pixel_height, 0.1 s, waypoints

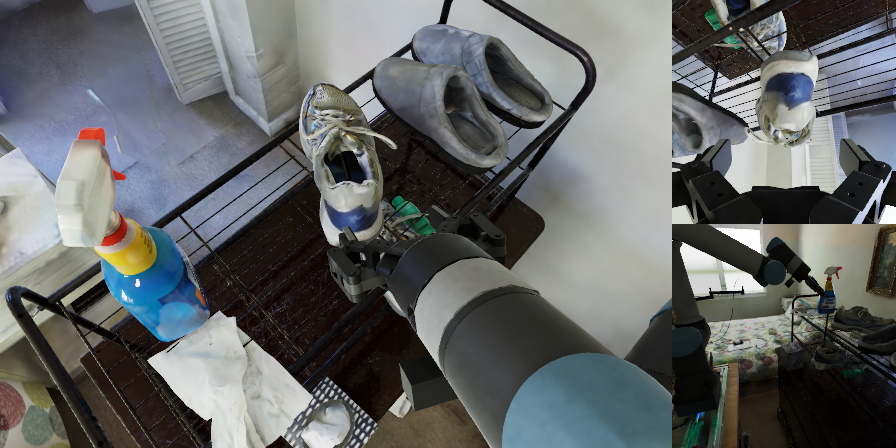R 59 388 196, -20 66 73, -96 0 -26, 85. Camera 866, 0 89 46, 100 -1 0

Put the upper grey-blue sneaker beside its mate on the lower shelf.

R386223464500501500499
